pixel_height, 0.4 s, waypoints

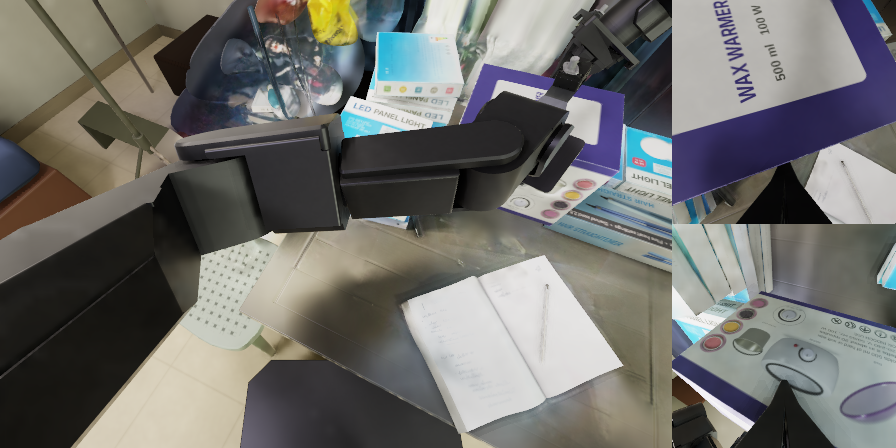R 352 328 447, -51 85 -11, 81 44 -38, 0. L 266 337 286, 55 74 39, 70 -15 -70, 0. Base. Camera 555, -1 87 49, 100 2 0

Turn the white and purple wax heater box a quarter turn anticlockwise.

R534108182499498501500 L510181177500502499500 B500500500
